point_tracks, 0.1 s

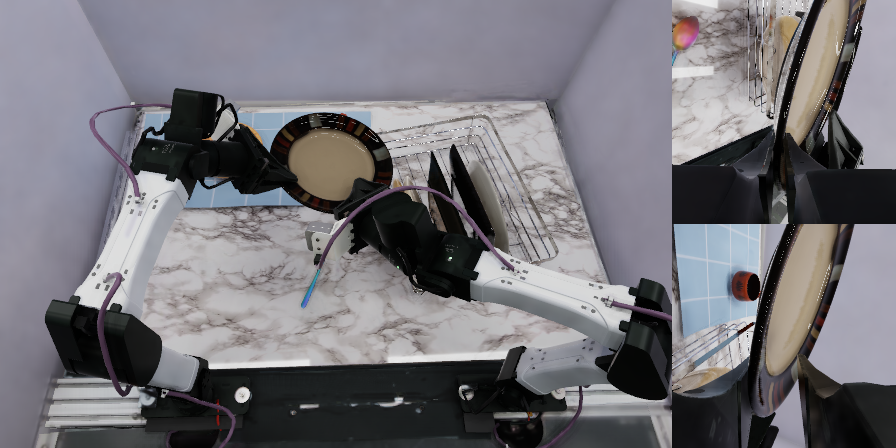R 36 -55 816, -57 -47 67, -9 -78 -63, 31. L -86 -85 812, 65 -8 76, 58 -60 -56, 7. Camera 953, 1 -50 -86
0: (402.4, 225.1, 0.736)
1: (357.4, 204.2, 0.832)
2: (355.7, 180.5, 0.800)
10: (230.1, 175.4, 0.721)
11: (290.6, 170.3, 0.805)
12: (282.7, 180.3, 0.820)

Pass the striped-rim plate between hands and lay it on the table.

0: (421.2, 244.0, 0.723)
1: (376.7, 229.6, 0.830)
2: (371.9, 200.3, 0.795)
10: (227.9, 170.7, 0.711)
11: (291.1, 163.2, 0.789)
12: (285.5, 170.5, 0.802)
